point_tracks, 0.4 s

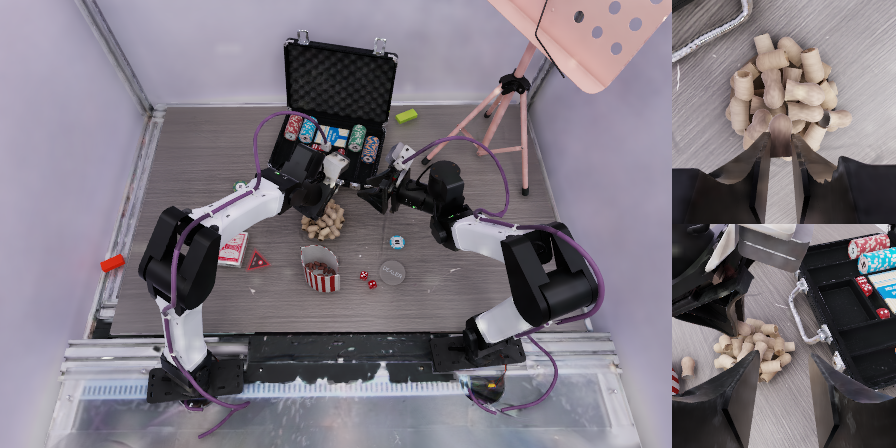R 70 -84 942, -87 -35 35, 48 -77 42, 38. L -43 -37 1013, 36 2 93, 77 55 -31, 17. Camera 955, 0 -47 -88
0: (416.0, 204.8, 0.900)
1: (360.8, 196.6, 0.930)
2: (372.3, 178.0, 0.955)
10: (296.6, 206.2, 0.902)
11: (324.4, 213.1, 1.008)
12: (312.9, 205.0, 1.019)

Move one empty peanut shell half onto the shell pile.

0: (416.0, 204.8, 0.900)
1: (360.8, 196.6, 0.930)
2: (372.2, 178.1, 0.954)
10: (297.0, 207.2, 0.906)
11: (326.8, 215.8, 1.010)
12: (310.6, 204.3, 1.026)
